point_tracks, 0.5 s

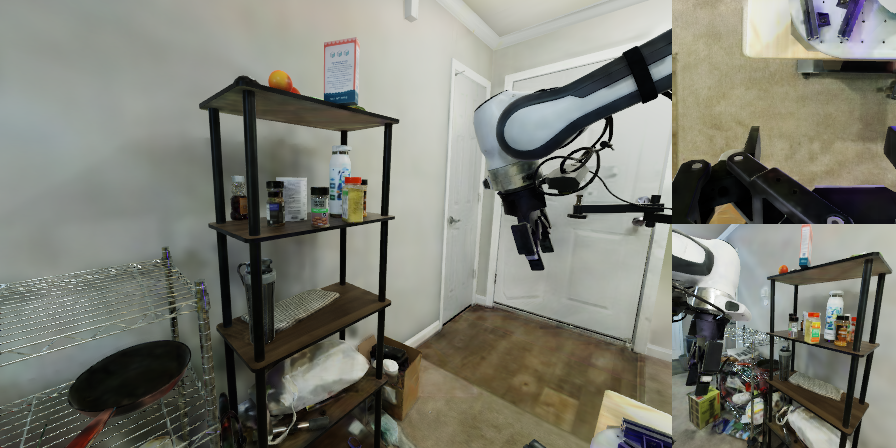R 433 77 564, 36 93 7, -71 33 -62, 88. Camera 149, 1 -98 -17
0: (525.7, 207.4, 0.555)
1: (549.4, 251.1, 0.597)
2: (537.2, 272.4, 0.530)

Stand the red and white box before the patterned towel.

0: (512.2, 165.7, 0.561)
1: (522.1, 215.3, 0.619)
2: (509.6, 228.5, 0.547)
